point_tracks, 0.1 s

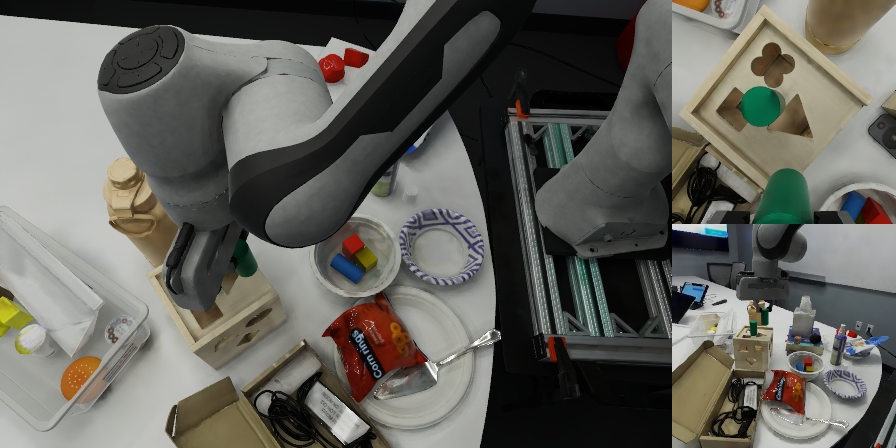R -126 30 572, 5 53 85, 22 -83 51, 29. Camera 777, 1 -45 -89
0: (205.8, 190.8, 0.471)
1: (227.4, 265.6, 0.560)
2: (240.4, 231.4, 0.585)

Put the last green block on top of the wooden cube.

0: (202.5, 222.2, 0.507)
1: (225.8, 285.7, 0.598)
2: (235.9, 256.6, 0.619)
